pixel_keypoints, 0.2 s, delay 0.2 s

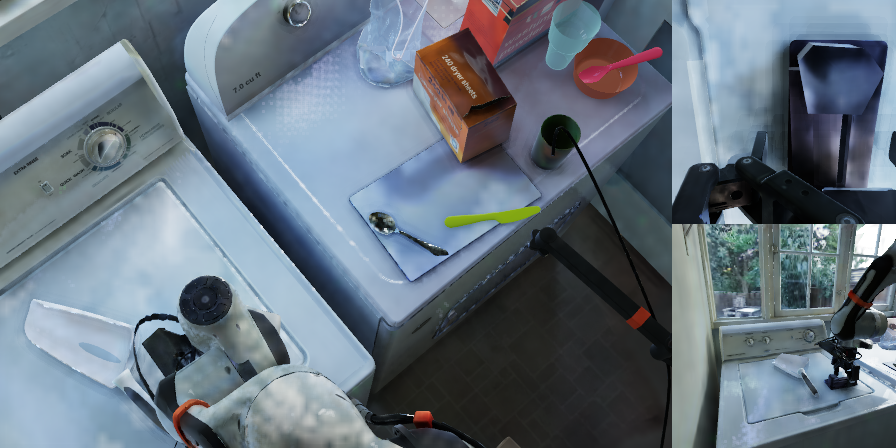R -176 221 1281, -3 37 93, -61 -74 27, 84. Camera 1295, 0 -34 -94

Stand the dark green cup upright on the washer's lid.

R400645460425706464390636464
